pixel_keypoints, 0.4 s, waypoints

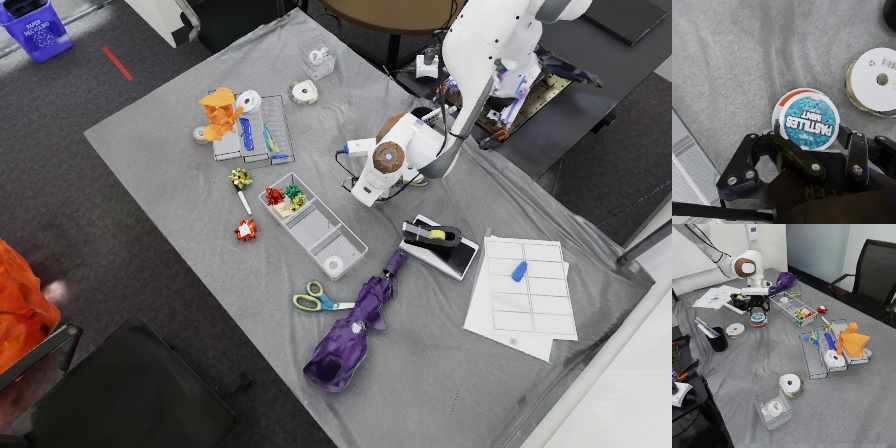R 114 -108 1272, -1 11 99, 100 -9 2, 77. Camera 1129, 0 -45 -89

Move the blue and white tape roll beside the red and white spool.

R542433500520448500556444500
